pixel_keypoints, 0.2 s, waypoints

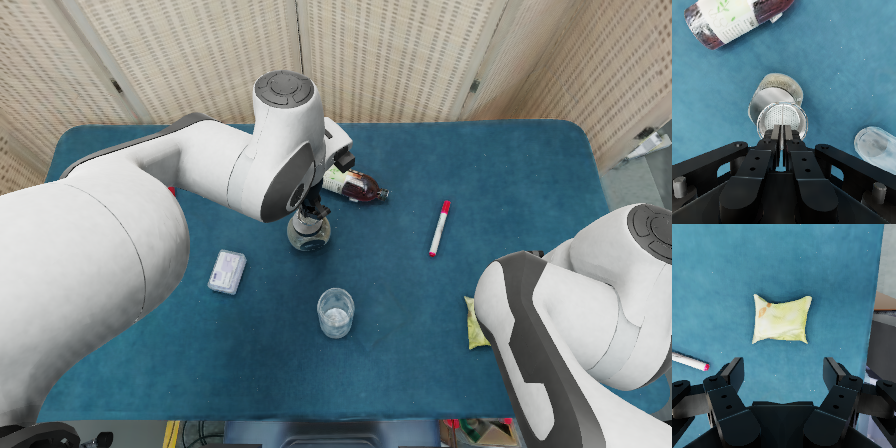R 308 139 678, 0 40 92, 2 92 -40, 70. L -57 -30 768, 1 39 92, 64 70 -30, 3. Camera 879, 0 -39 -92

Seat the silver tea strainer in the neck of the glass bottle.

R717596500676583501687666499 L469451436476504445471493444
